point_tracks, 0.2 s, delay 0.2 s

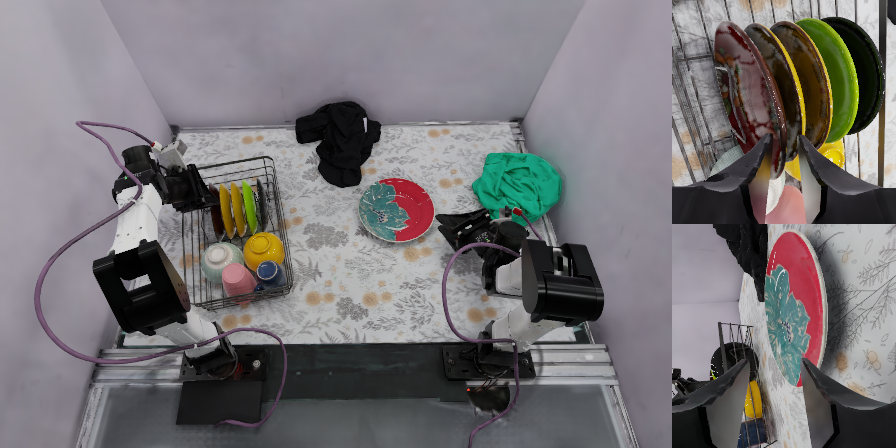R 277 -5 1007, -39 -61 69, 31 62 72, 42. L -312 -58 973, 35 -15 92, 88 -27 -38, 21. Camera 960, -3 -51 -86
0: (473.0, 252.7, 0.924)
1: (442.2, 214.4, 0.985)
2: (444.8, 229.5, 1.029)
10: (175.2, 205.8, 0.862)
11: (216.8, 198.1, 0.965)
12: (204.4, 202.9, 0.980)

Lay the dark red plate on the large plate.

0: (471.9, 260.5, 0.933)
1: (440.0, 225.9, 1.007)
2: (443.8, 242.4, 1.045)
10: (176.3, 206.4, 0.863)
11: (217.5, 199.4, 0.967)
12: (205.2, 204.1, 0.982)
